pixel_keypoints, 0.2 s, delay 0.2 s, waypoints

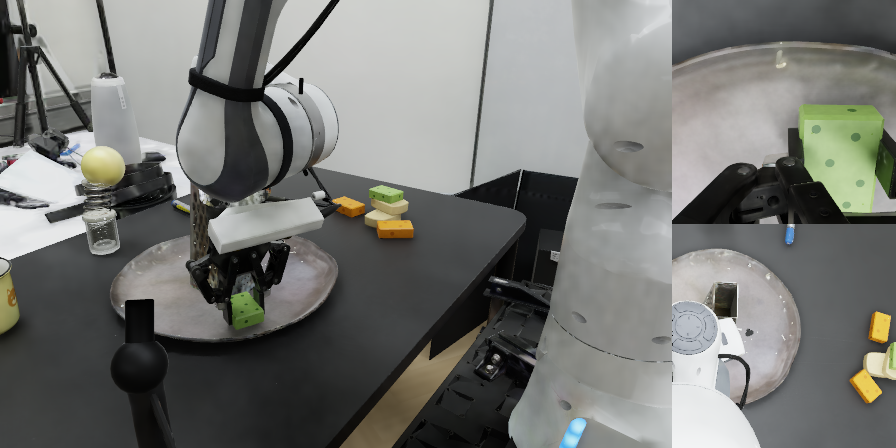R -127 120 731, 0 91 40, -85 21 -49, 43. Camera 427, 1 -92 -40

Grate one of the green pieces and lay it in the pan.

R398518508429624510376646504
